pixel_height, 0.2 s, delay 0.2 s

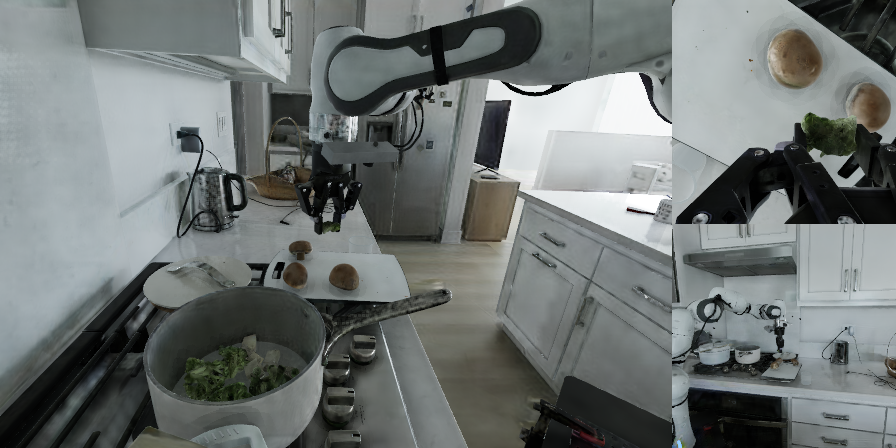R -6 237 612, -1 100 0, -85 -1 -52, 36. Camera 408, 2 35 94, 100 -5 0

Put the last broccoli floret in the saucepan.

R317231193503485501478
